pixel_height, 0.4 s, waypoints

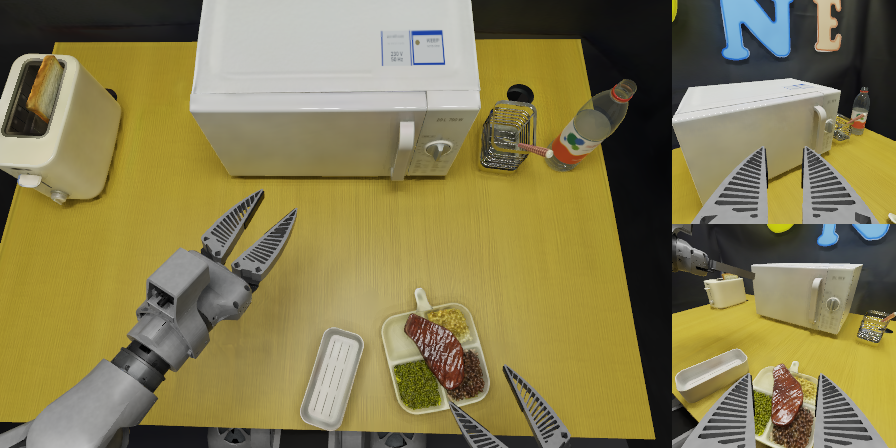R 186 652 -40, -46 45 77, 86 0 51, 83. L -105 564 205, 48 31 82, 86 0 -51, 47. Base. Camera 797, -3 95 31, 100 3 0

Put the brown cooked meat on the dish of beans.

done
